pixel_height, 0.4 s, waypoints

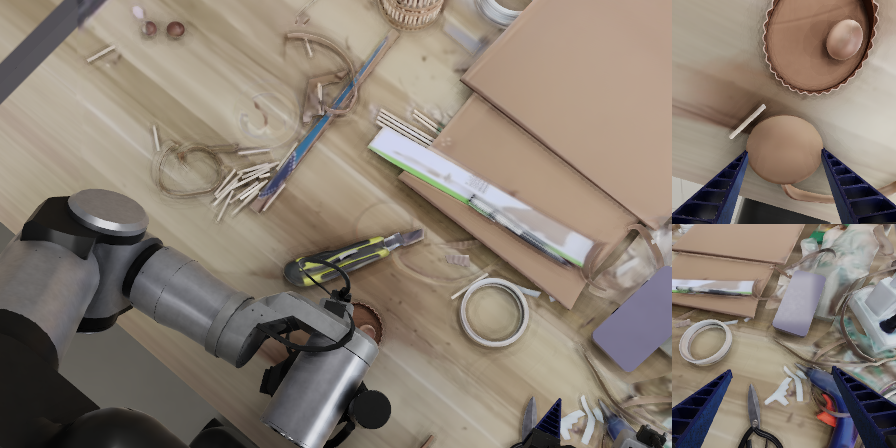R 311 908 -21, 32 62 72, 91 0 -41, 103. L -24 1006 12, -3 100 1, 97 3 -24, 74. Camera 1023, 0 97 24, 100 0 0

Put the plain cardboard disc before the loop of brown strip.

R601424115500500500501 L311390055500500500494
